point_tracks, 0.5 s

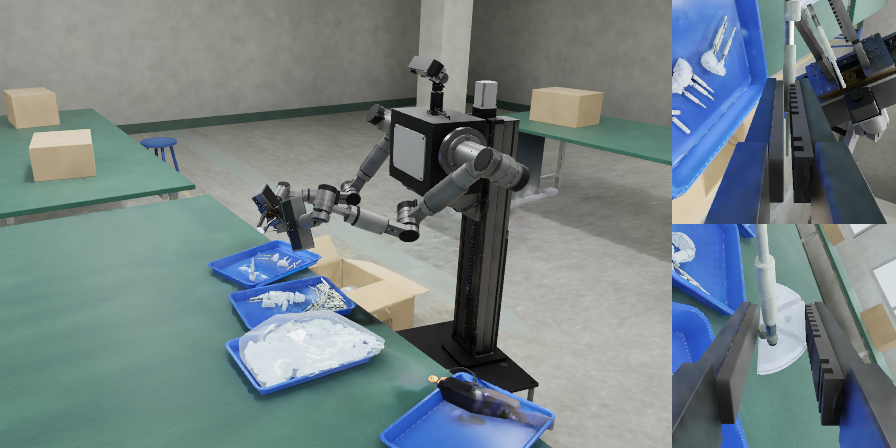R -246 13 2005, -16 50 -85, -54 -76 -35, 19. L -174 15 1932, -43 11 90, -24 -97 1, 3. Camera 864, 0 -94 -34
0: (271.3, 210.4, 2.107)
1: (265.6, 232.3, 2.012)
2: (258.7, 223.3, 1.998)
10: (295.7, 224.7, 1.825)
11: (281.0, 225.3, 1.932)
12: (282.7, 232.3, 1.932)

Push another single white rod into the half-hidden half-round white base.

0: (271.2, 210.4, 2.107)
1: (263.9, 230.1, 2.008)
2: (260.4, 225.6, 2.001)
10: (293.6, 222.0, 1.854)
11: (278.5, 218.0, 1.960)
12: (281.3, 223.3, 1.965)
